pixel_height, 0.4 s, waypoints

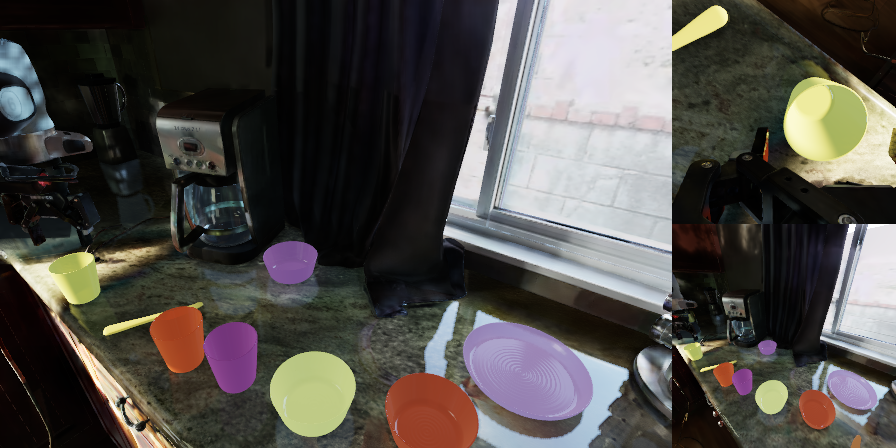R -513 360 596, -1 100 -1, -100 -1 5, 88. Camera 491, 0 47 88, 100 0 0

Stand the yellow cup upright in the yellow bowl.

R074269071501494499500
